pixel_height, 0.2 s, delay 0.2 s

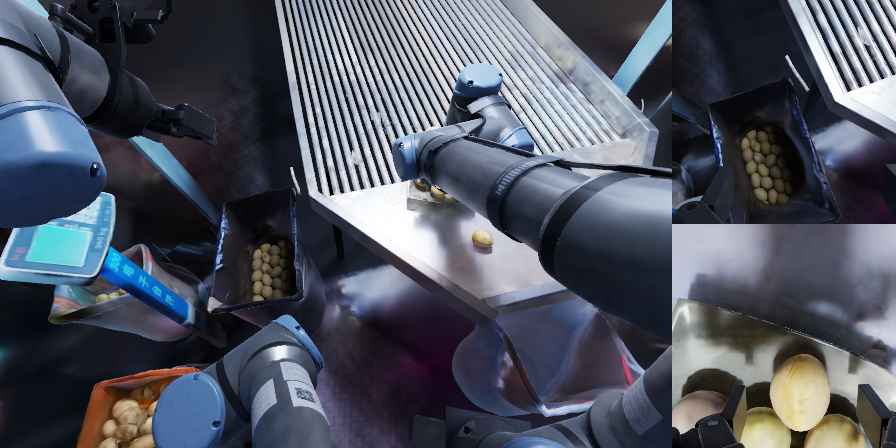R 229 679 489, 1 100 -1, -97 0 -22, 68. L -253 337 350, 10 89 45, 99 -2 -17, 87. Camera 755, -6 87 49, 100 7 0

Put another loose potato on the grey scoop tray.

R444177105501532500499 L188138418500500500501
